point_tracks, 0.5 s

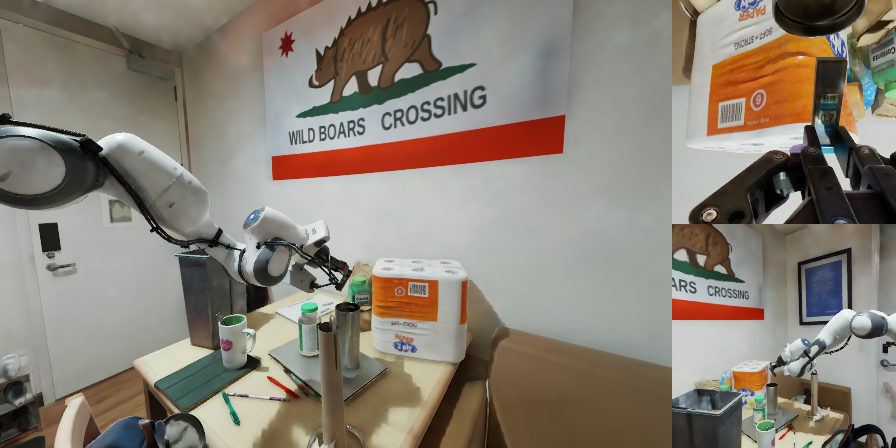R 29 149 828, 63 48 61, -65 -8 75, 18. Camera 566, -2 -99 -11
0: (319.4, 256.5, 0.755)
1: (349.8, 273.8, 0.813)
2: (341.4, 271.1, 0.842)

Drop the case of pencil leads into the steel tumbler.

0: (324.8, 285.8, 0.775)
1: (352.9, 297.3, 0.842)
2: (348.4, 295.6, 0.858)
